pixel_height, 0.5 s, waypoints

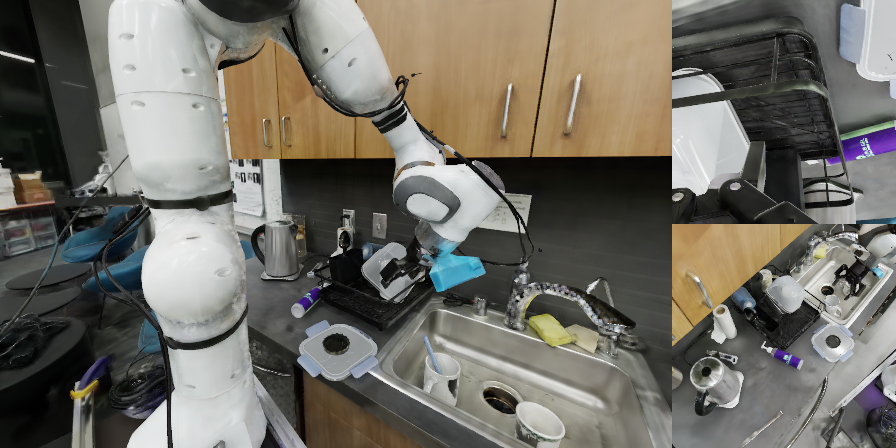R 151 307 629, -31 81 50, -85 0 -53, 89. Camera 638, 0 24 97, 100 1 0

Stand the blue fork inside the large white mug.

done
